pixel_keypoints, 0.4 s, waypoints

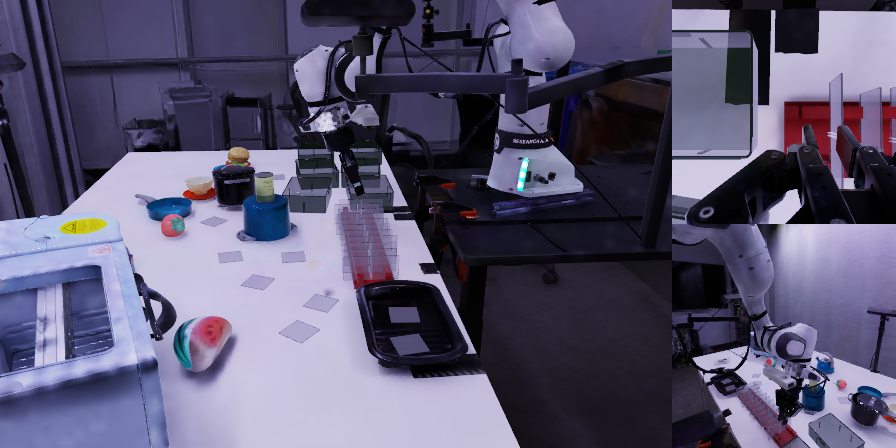R 57 -87 1390, 36 85 38, 7 38 -92, 22. Camera 534, 0 -92 -38

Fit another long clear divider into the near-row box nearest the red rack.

R505384488523447486524454491
